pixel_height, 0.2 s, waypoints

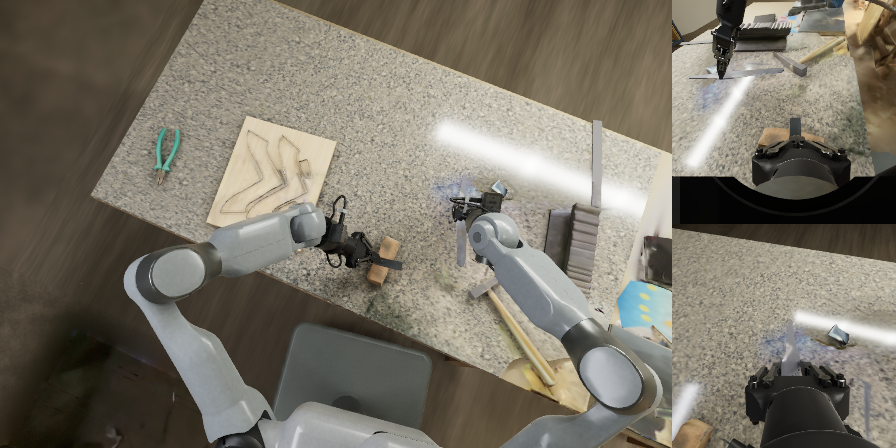R 334 1305 378, 1 88 47, 100 3 -9, 33. L 120 1324 235, 70 70 -15, -21 0 -98, 0. Camera 1372, 0 97 24, 100 0 0

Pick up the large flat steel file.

R450208074506504507467 L382261048500500500500
